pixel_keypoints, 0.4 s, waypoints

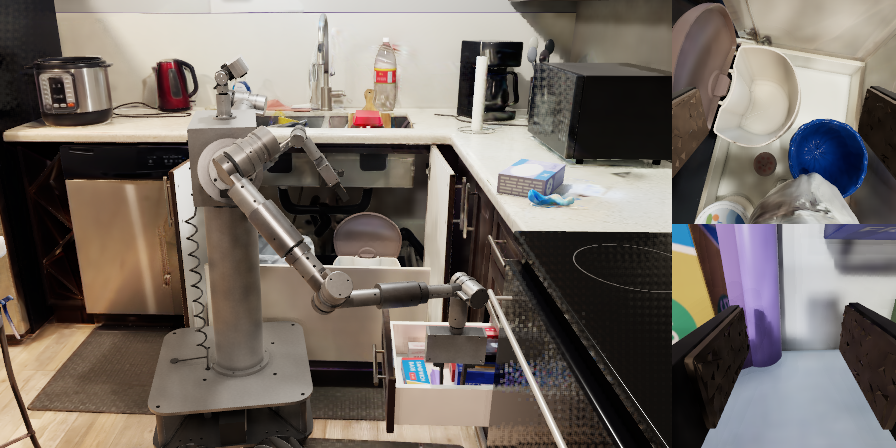R 304 421 1553, -1 94 35, 100 3 -5, 46. L 27 -117 2285, 55 74 39, 16 36 -92, 78. Camera 1390, 0 -94 -34

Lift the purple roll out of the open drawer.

R612698510597755510619756510 L490420500509462500505450500
